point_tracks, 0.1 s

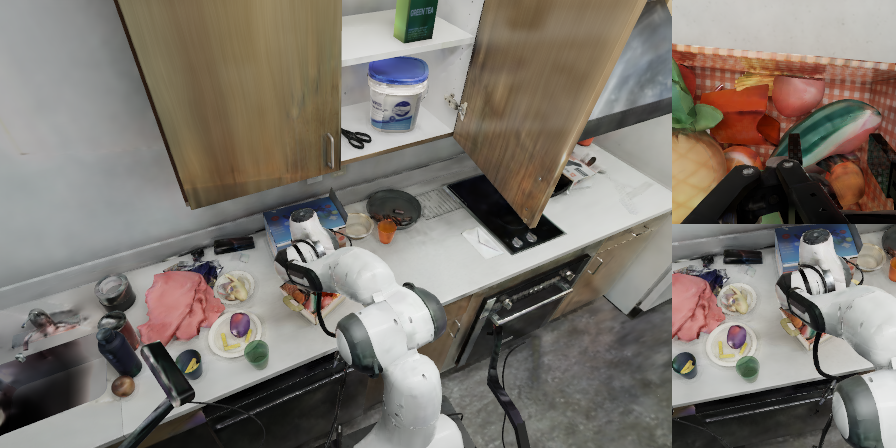R -60 215 1360, 10 70 71, -62 60 -50, 46. Camera 1251, 0 -71 -70
0: (313.3, 265.1, 1.275)
1: (324.4, 280.8, 1.376)
2: (311.8, 294.0, 1.343)

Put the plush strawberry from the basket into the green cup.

0: (316.9, 265.9, 1.267)
1: (328.5, 280.7, 1.369)
2: (316.1, 294.4, 1.337)
